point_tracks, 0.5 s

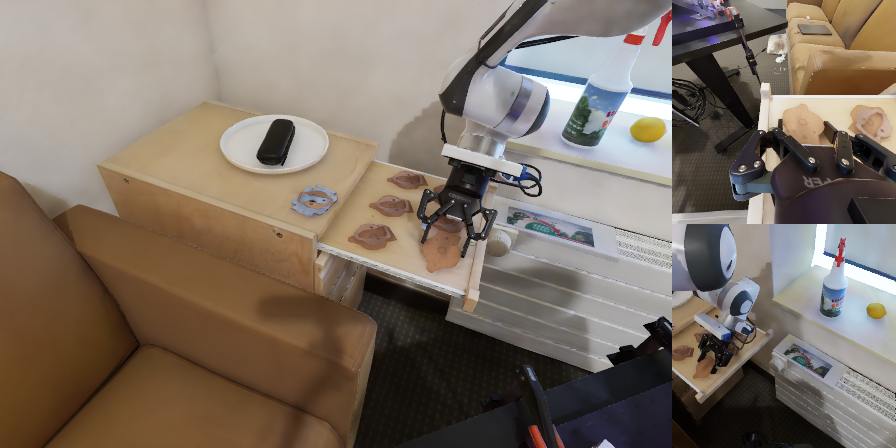R 207 47 720, -38 93 -5, -89 -34 30, 73. Camera 492, 5 -73 -68
0: (465.2, 191.2, 0.726)
1: (466.9, 257.3, 0.706)
2: (420.0, 239.8, 0.734)

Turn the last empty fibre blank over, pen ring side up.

0: (465.6, 191.8, 0.722)
1: (470.6, 259.6, 0.709)
2: (417.4, 239.9, 0.740)
